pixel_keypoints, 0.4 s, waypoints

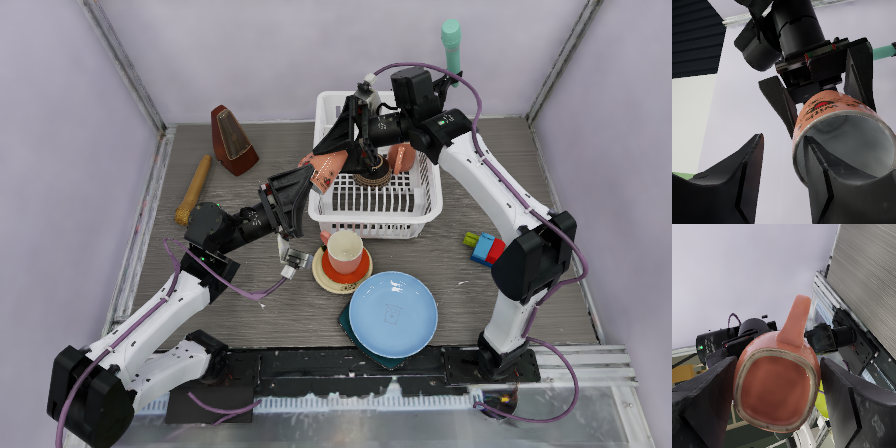R -18 -124 768, -94 12 31, 33 39 86, 63. L -46 -84 717, 91 -41 -2, 10 18 98, 32. Camera 958, -2 -50 -87

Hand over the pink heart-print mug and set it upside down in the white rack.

R553383499487390523495408478 L393509518455470533450454546
